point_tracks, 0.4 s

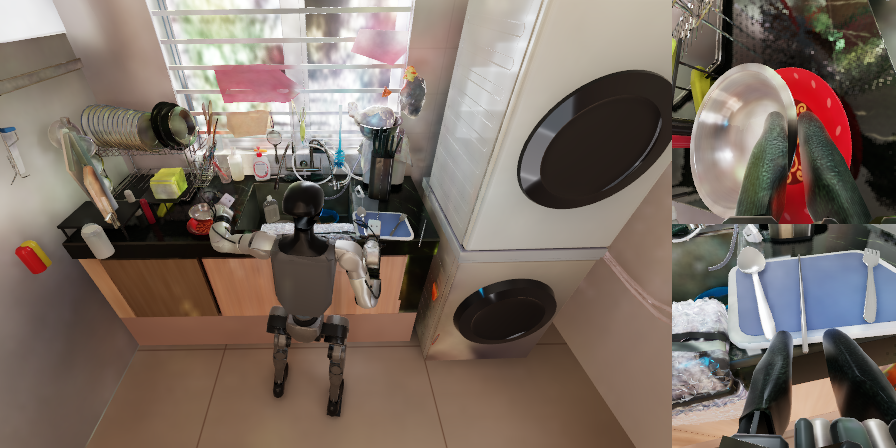R 159 44 1297, 19 -33 92, 98 12 -16, 19. L -536 -45 1390, -38 -1 92, 76 57 32, 7. Camera 886, 0 -79 -61
0: (371.4, 245.7, 1.187)
1: (369.2, 233.9, 1.301)
2: (378.5, 235.1, 1.294)
10: (218.1, 213.5, 1.280)
11: (220.0, 215.7, 1.395)
12: (214.6, 212.2, 1.386)

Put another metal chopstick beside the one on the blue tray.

0: (371.7, 243.6, 1.203)
1: (369.9, 234.0, 1.319)
2: (378.0, 235.0, 1.313)
10: (216.3, 215.1, 1.283)
11: (219.3, 217.3, 1.399)
12: (215.2, 215.0, 1.393)
